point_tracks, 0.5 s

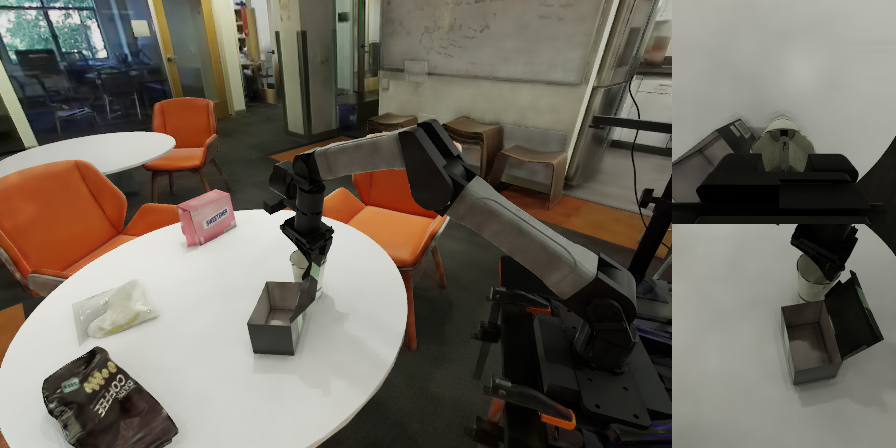R -42 95 804, -13 78 62, 67 -39 63, 15. Camera 573, -3 -87 -49
0: (323.3, 225.1, 0.730)
1: (312.3, 268.9, 0.793)
2: (322.9, 261.9, 0.815)

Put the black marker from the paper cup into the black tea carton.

0: (325.6, 186.2, 0.638)
1: (308.9, 231.6, 0.716)
2: (319.4, 226.4, 0.732)
